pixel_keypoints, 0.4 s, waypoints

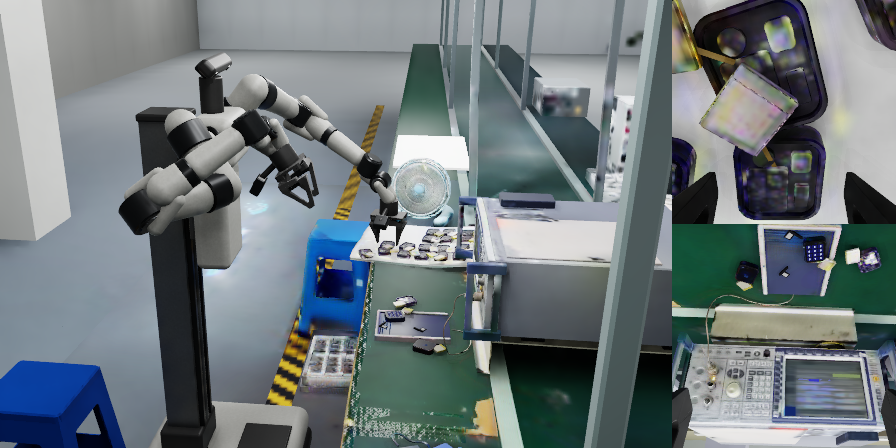R -56 -62 1601, 56 80 23, 8 -33 94, 89. L 162 52 2190, -1 94 34, -94 -12 30, 59. Camera 828, 0 -94 -34

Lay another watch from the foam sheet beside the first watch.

L553475501538526502564531500
